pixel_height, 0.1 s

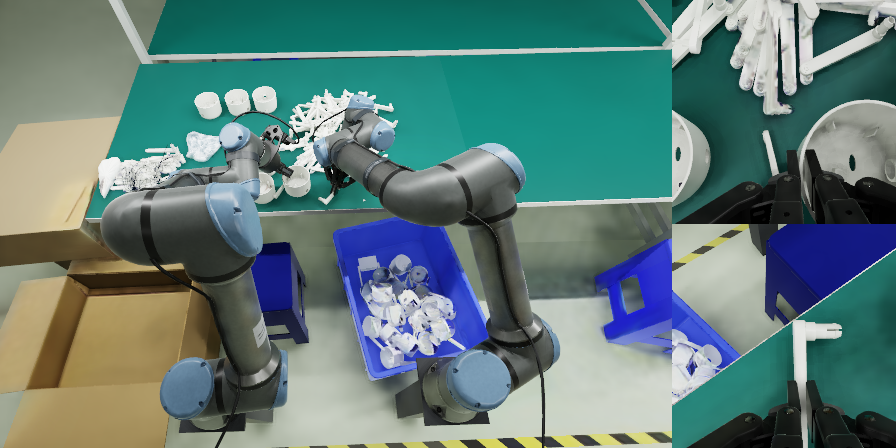R -5 1014 715, -26 88 -40, -84 0 55, 7. L -163 957 749, 32 89 33, 80 -7 -59, 7. Camera 1043, 0 87 50, 100 0 0

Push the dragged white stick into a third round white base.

R335191029499500501493 L292179056500496500493
